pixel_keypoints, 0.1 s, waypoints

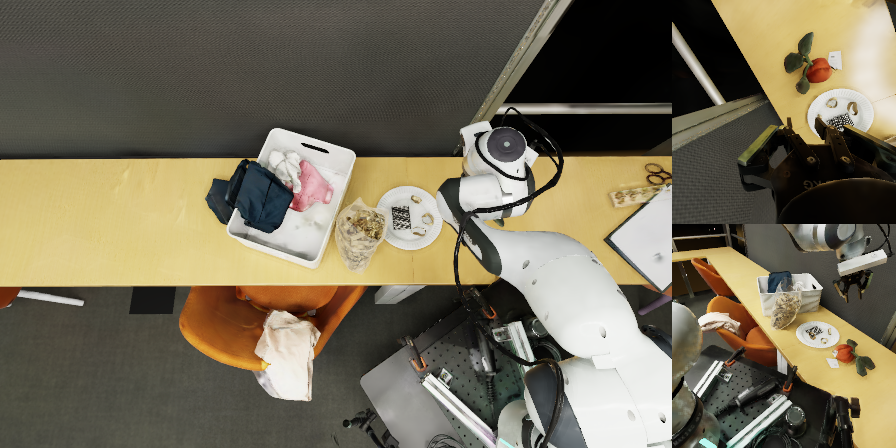R 364 -142 1013, 15 2 99, -49 87 5, 46. Camera 1182, -1 -30 -95

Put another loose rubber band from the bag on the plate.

R643417489638413492626448489
